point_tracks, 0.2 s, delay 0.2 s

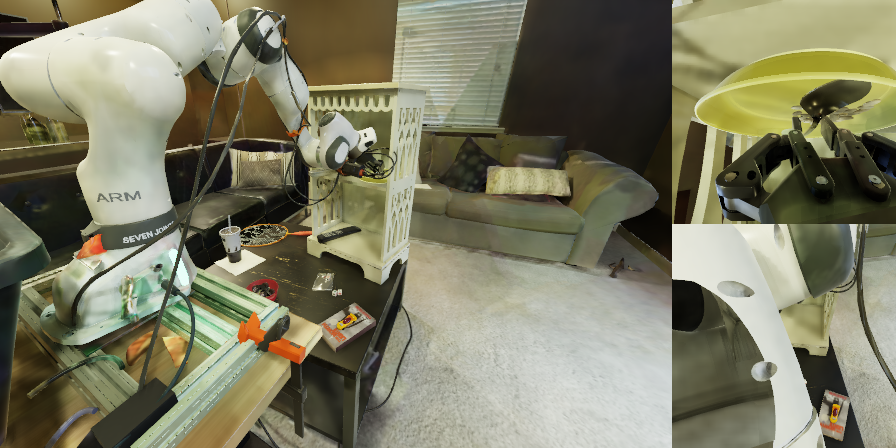R 179 -216 1108, 61 37 70, -63 -31 71, 26. Camera 674, 0 -91 -41
0: (363.5, 156.2, 1.024)
1: (383.3, 172.9, 1.092)
2: (375.1, 171.0, 1.124)

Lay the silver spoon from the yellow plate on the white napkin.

0: (363.3, 156.0, 1.022)
1: (380.7, 172.3, 1.099)
2: (377.1, 171.4, 1.113)
